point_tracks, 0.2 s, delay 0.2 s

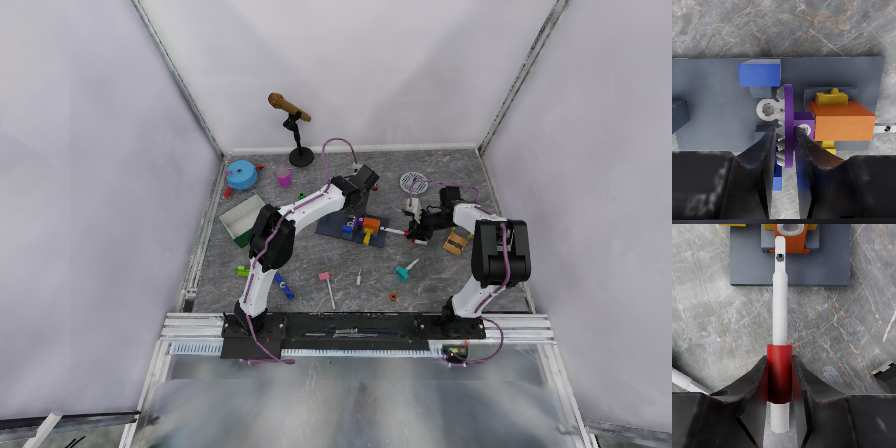R 255 33 1024, -70 18 69, 26 -83 49, 20. L 73 -42 1028, 18 2 98, 96 21 -18, 14. Camera 971, -5 -50 -87
0: (440.9, 227.3, 0.941)
1: (407.7, 238.1, 1.014)
2: (409.3, 228.5, 1.034)
10: (352.4, 209.9, 0.910)
11: (361.4, 213.0, 1.024)
12: (352.0, 211.0, 1.031)

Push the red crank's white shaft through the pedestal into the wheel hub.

0: (440.6, 225.8, 0.940)
1: (407.8, 233.7, 1.020)
2: (408.7, 228.8, 1.029)
10: (352.3, 210.5, 0.912)
11: (359.5, 213.1, 1.028)
12: (354.0, 211.9, 1.032)
